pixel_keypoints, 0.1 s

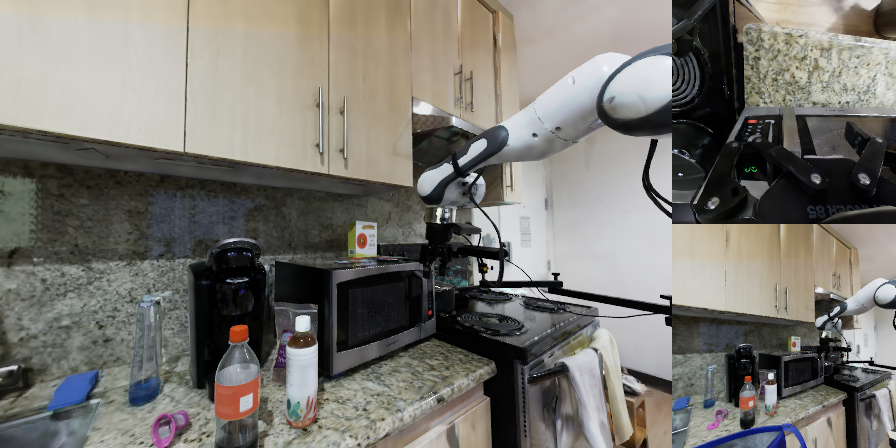R 307 167 800, -7 100 4, -78 -3 -62, 87. Camera 373, 0 -100 5

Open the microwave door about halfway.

R601523501606578497588582505
